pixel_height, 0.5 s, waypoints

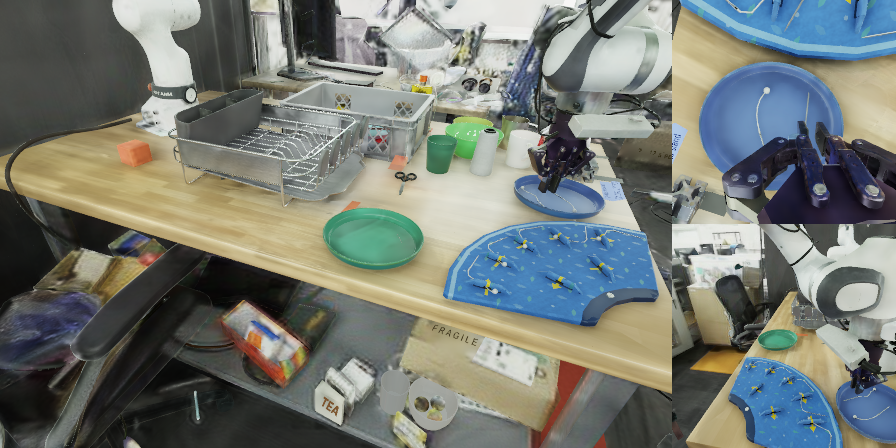R 465 364 731, -2 100 0, -100 -2 -7, 16. Camera 414, 1 54 84, 100 -2 0

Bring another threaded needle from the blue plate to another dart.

R545188040499501498501
